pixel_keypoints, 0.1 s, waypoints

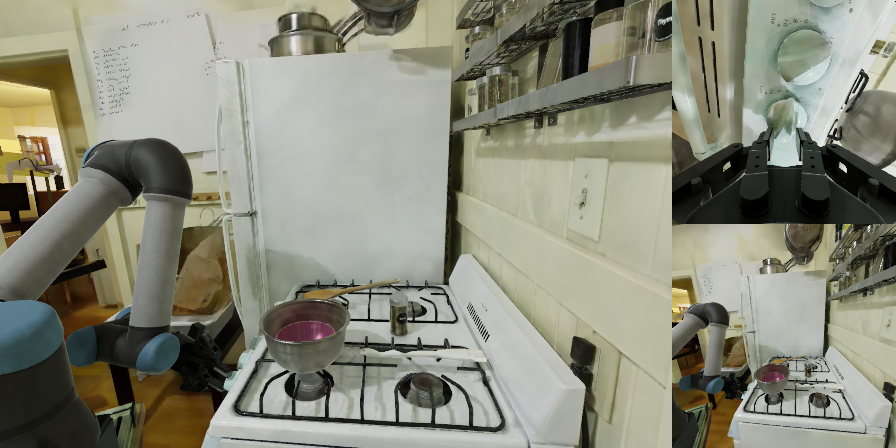R -256 341 732, 89 35 -30, 37 -93 -1, 26. Camera 429, -4 -98 -21

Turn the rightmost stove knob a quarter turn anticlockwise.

R346691500379753501391703500
